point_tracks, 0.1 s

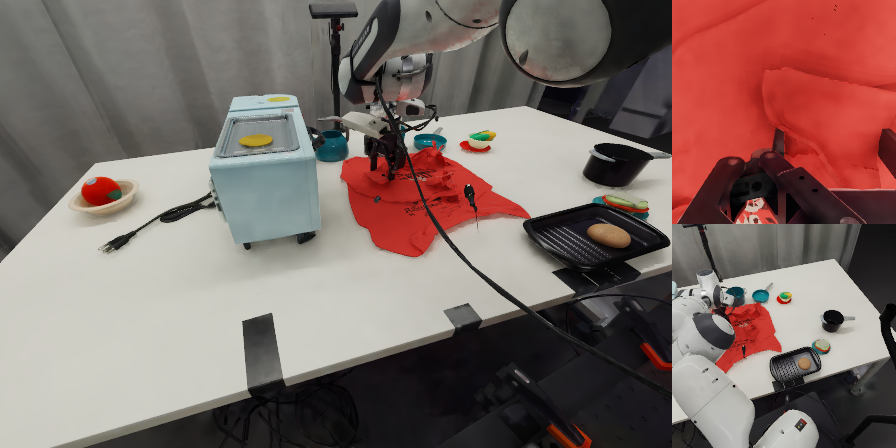R 133 -145 786, 3 79 62, -58 -49 65, 71. Camera 404, -3 -78 -62
0: (385.4, 132.5, 0.712)
1: (393.4, 179.8, 0.756)
2: (371.6, 168.3, 0.816)

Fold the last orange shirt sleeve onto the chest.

0: (385.7, 131.5, 0.712)
1: (391.1, 177.5, 0.763)
2: (374.1, 168.6, 0.809)
